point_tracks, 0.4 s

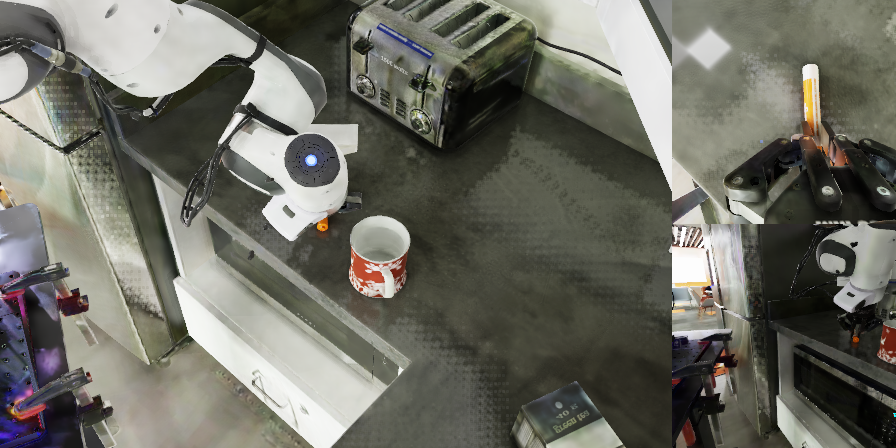R -22 -27 1255, 2 15 99, 100 2 -2, 16. Camera 963, 0 -64 -77
0: (320.2, 195.1, 1.136)
1: (312.5, 208.2, 1.255)
2: (333.8, 208.7, 1.254)

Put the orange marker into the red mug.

0: (325.0, 171.2, 1.084)
1: (321.1, 197.8, 1.199)
2: (333.3, 197.5, 1.199)
